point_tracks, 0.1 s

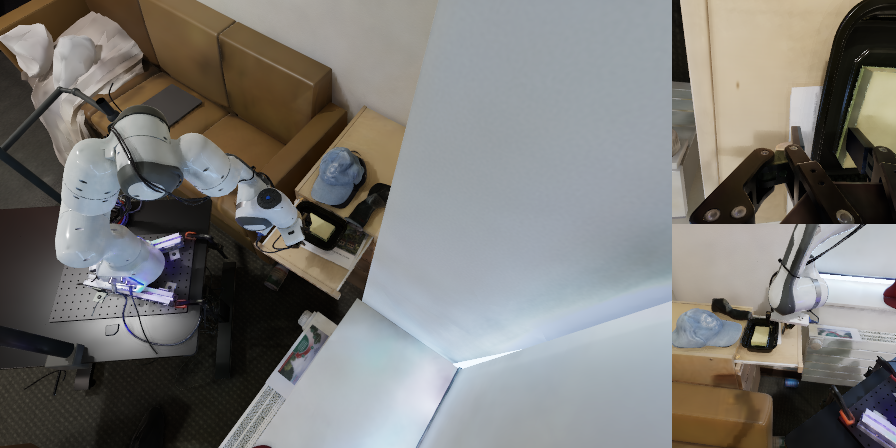R -114 52 1358, 23 36 90, 45 -86 23, 41. Camera 1258, 0 -45 -89
0: (294.6, 226.4, 1.250)
1: (301.5, 245.0, 1.351)
2: (309.2, 230.8, 1.365)

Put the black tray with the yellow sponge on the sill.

0: (295.5, 228.4, 1.273)
1: (302.3, 246.5, 1.375)
2: (309.7, 232.6, 1.389)
